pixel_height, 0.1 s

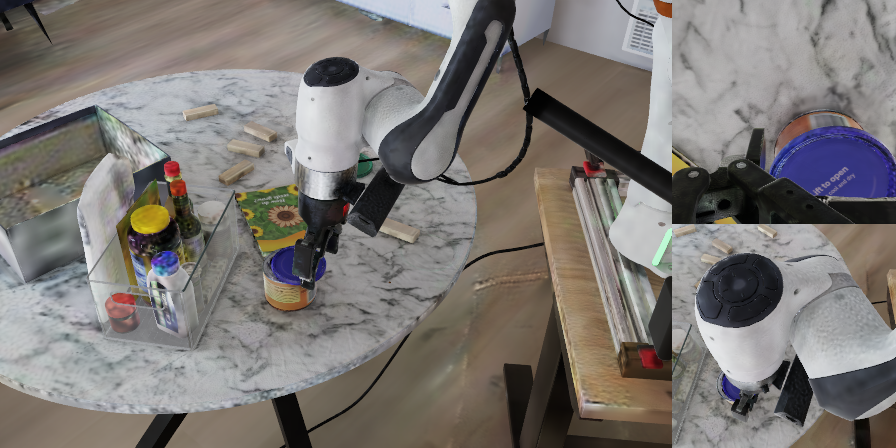R -32 749 839, -6 100 2, -38 0 -92, 88. Camera 814, -1 62 79, 100 1 0

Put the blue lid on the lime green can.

R314270061500500500500
